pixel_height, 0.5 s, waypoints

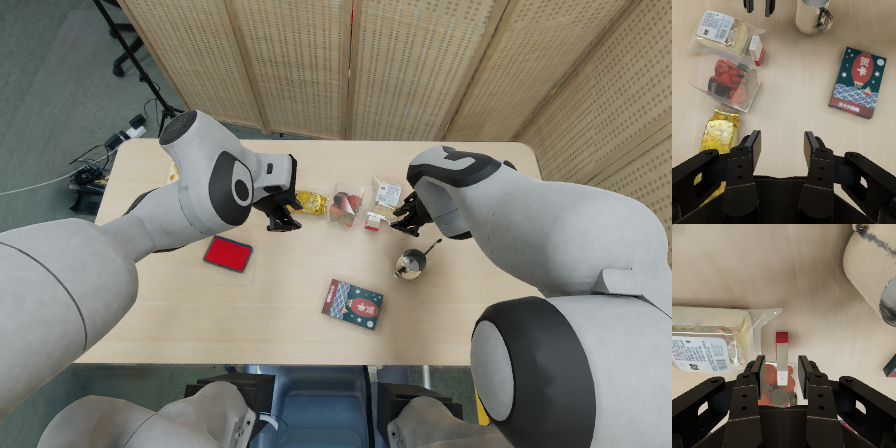R 176 787 339, -48 87 12, -25 0 -97, 30. L -88 661 294, 41 91 -1, -2 0 -100, 39. Camera 887, 1 93 38, 100 -1 0

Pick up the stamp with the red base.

R396219092500500500501 L298213222500500500501
